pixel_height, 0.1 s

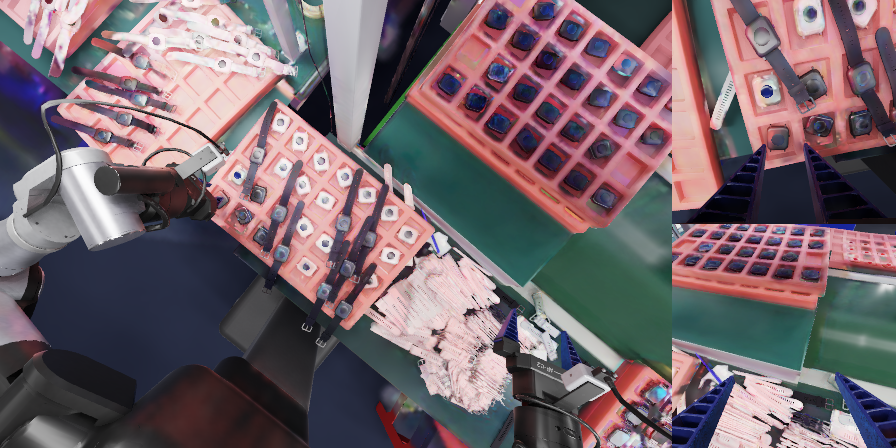R 390 575 -216, 35 57 74, 91 -3 -41, 103. L -271 663 46, 18 98 12, 66 -2 -75, 39. Camera 801, -1 100 -4, 100 1 0

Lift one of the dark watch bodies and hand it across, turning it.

L211198108489498516499
